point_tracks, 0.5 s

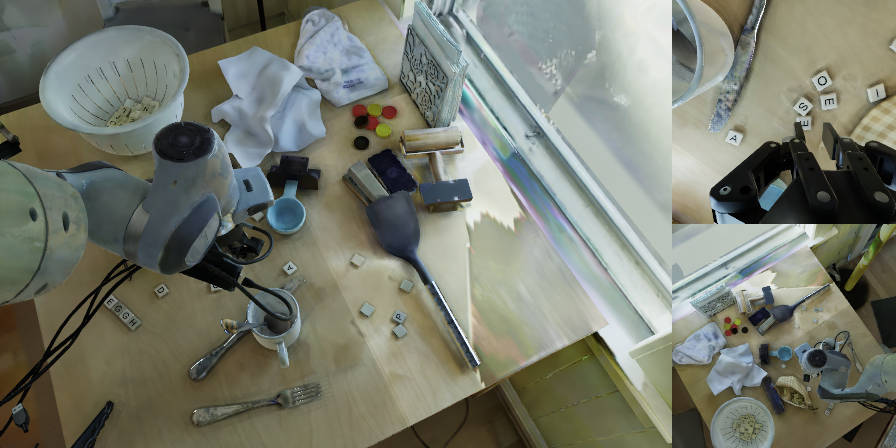R -182 53 913, -2 43 90, -94 -31 13, 27. Camera 897, 1 -45 -89
0: (218.6, 225.0, 0.805)
1: (243.4, 259.2, 0.910)
2: (218.8, 250.5, 0.916)

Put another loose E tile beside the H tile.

0: (222.8, 225.3, 0.820)
1: (247.8, 259.3, 0.924)
2: (222.9, 252.0, 0.930)
